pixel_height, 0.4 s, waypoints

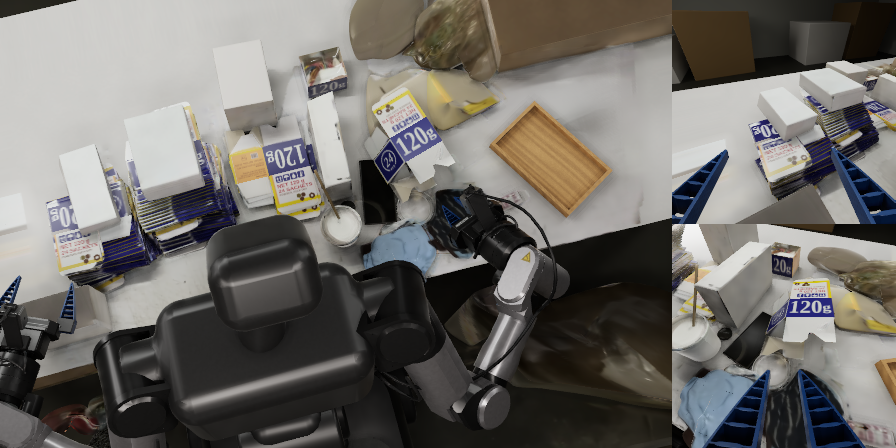R 243 1680 463, -47 62 63, 80 0 60, 27. L -568 1610 281, 14 24 96, 99 -3 -14, 101. Camera 1844, 0 97 24, 100 0 0

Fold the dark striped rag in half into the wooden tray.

R448230074457490464494
